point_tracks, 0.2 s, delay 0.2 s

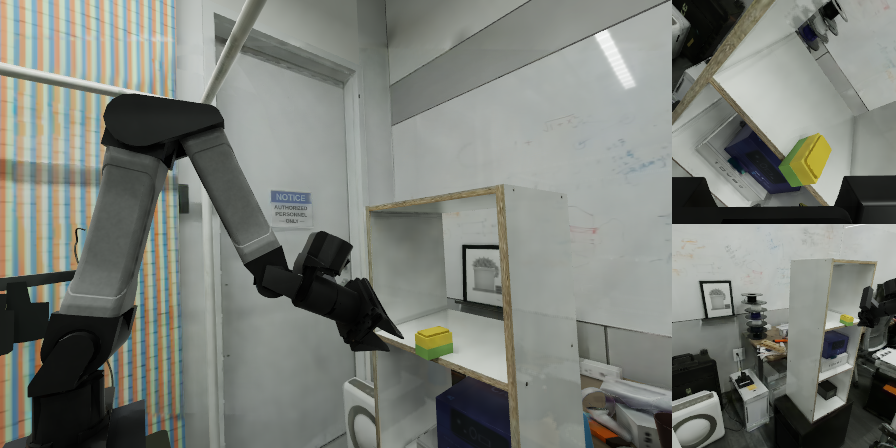R 98 208 487, 72 45 53, 64 -72 -26, 34. Camera 236, -4 -100 4
0: (343.9, 323.8, 0.423)
1: (380.9, 350.0, 0.494)
2: (401.9, 331.6, 0.480)

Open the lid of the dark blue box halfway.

0: (357.6, 373.9, 0.408)
1: (394.2, 396.1, 0.475)
2: (408.3, 378.3, 0.474)
